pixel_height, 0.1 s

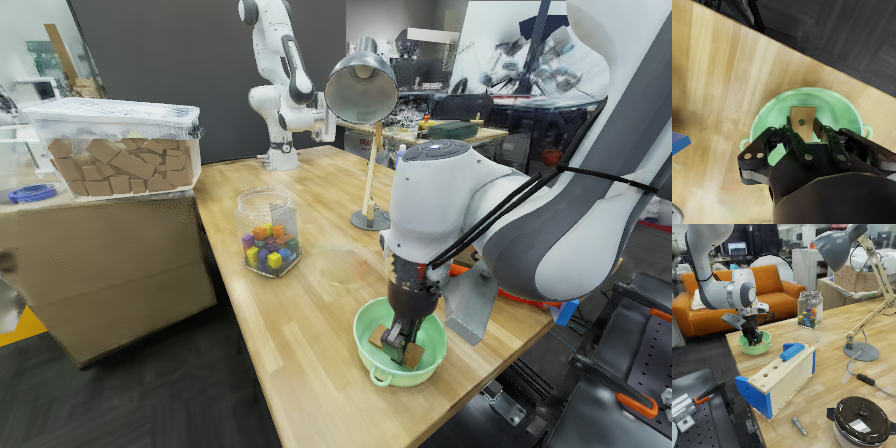R 110 419 297, 1 100 0, -61 0 -79, 43. Camera 437, -1 49 87, 100 2 0

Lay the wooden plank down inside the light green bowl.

R404348018500500500460
